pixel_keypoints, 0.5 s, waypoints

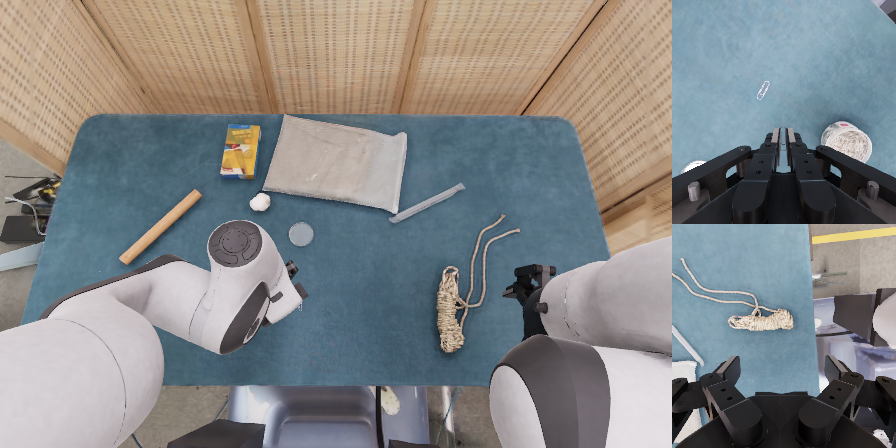R 251 147 522, -1 34 94, -12 93 -34, 85. L -131 142 784, 0 36 93, -80 56 -22, 7. Camera 861, 0 -36 -93

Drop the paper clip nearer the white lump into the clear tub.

L394598495405619497413610495
